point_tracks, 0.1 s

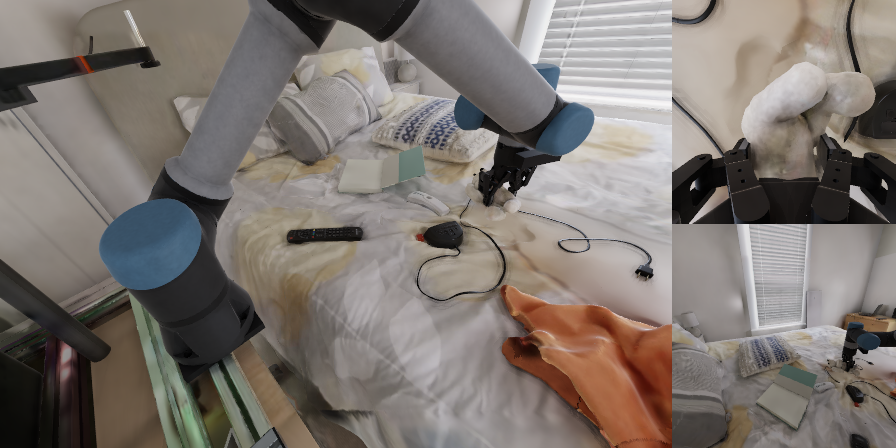R 425 -66 702, 11 78 61, -97 22 -10, 53. Camera 502, -12 -78 -61
0: (512.4, 155.4, 0.629)
1: (511.9, 195.7, 0.706)
2: (486.3, 201.5, 0.699)

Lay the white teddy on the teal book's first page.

0: (514.3, 144.0, 0.617)
1: (506.7, 187.7, 0.692)
2: (495.0, 190.4, 0.689)
